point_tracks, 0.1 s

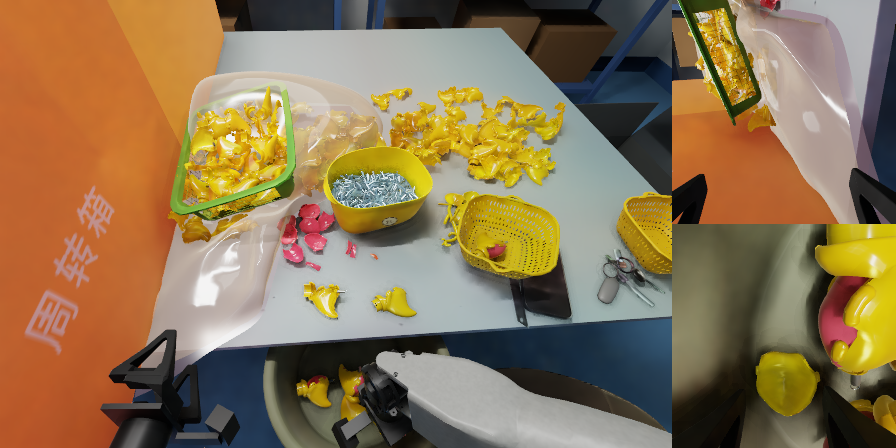R 100 382 584, 9 73 68, -50 -56 67, 47. L -224 189 425, 0 -59 81, 0 81 59, 89. Camera 537, 1 -58 -82
0: (388.4, 397.9, 0.503)
1: (397.6, 436.0, 0.562)
2: (376.8, 402.1, 0.606)
10: (133.3, 459.1, 0.328)
11: (190.1, 375.7, 0.457)
12: (166.7, 333.5, 0.393)

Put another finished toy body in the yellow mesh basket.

0: (387.2, 397.9, 0.502)
1: (396.1, 435.8, 0.561)
2: (375.4, 402.2, 0.605)
